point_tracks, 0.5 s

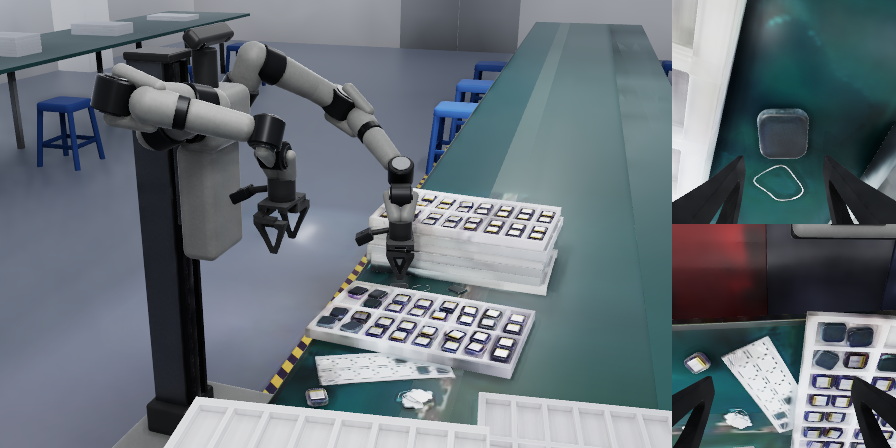R -109 34 1628, 0 94 33, 35 -31 88, 89. L 157 117 1969, 1 94 34, 6 -34 94, 50. Camera 828, 0 -94 -34
0: (281.6, 184.2, 1.589)
1: (271.9, 249.5, 1.580)
2: (293.5, 231.9, 1.677)
10: (400.4, 225.6, 1.928)
11: (399.4, 265.7, 2.001)
12: (399.8, 276.9, 1.936)

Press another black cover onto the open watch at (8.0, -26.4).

0: (281.7, 184.1, 1.588)
1: (272.0, 249.5, 1.580)
2: (293.6, 231.9, 1.676)
10: (400.1, 227.5, 1.928)
11: (399.0, 267.4, 2.003)
12: (399.4, 278.8, 1.936)
